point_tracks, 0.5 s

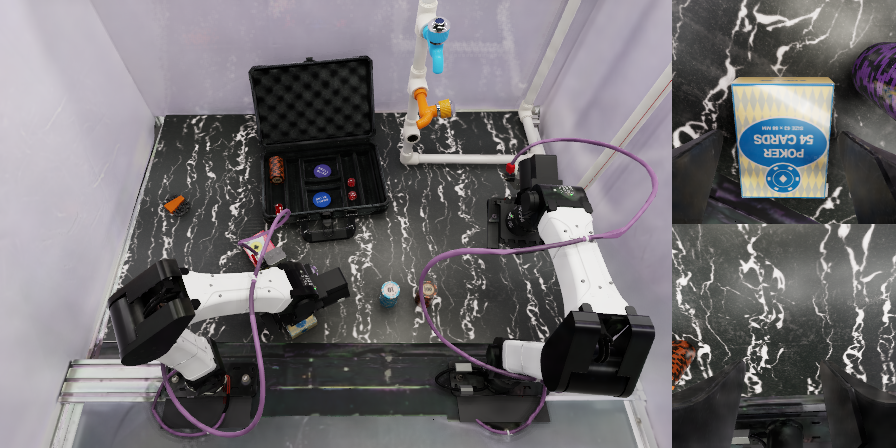R 358 48 908, 5 19 98, 100 6 -6, 57. L -99 195 965, -26 8 96, 85 -45 27, 88. Camera 954, -2 -51 -86
0: (526.4, 237.4, 0.791)
1: (485.9, 245.3, 0.911)
2: (522.9, 247.6, 0.906)
10: (301.8, 317.1, 0.849)
11: (312.9, 298.4, 0.979)
12: (270.9, 322.5, 0.950)

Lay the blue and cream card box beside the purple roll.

0: (526.4, 237.3, 0.791)
1: (485.6, 245.2, 0.911)
2: (523.1, 247.6, 0.906)
10: (302.8, 317.1, 0.850)
11: (314.3, 298.2, 0.980)
12: (272.2, 322.3, 0.952)
